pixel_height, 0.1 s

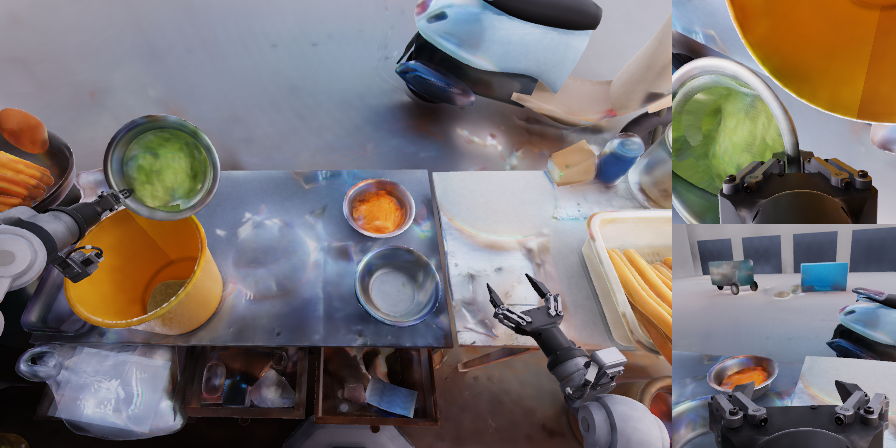R 343 700 261, -22 28 93, 97 2 23, 90. L -482 603 440, 3 59 81, -89 39 -25, 15. Camera 974, -3 86 50, 100 3 0

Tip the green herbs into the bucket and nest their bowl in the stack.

L095204388497509521485
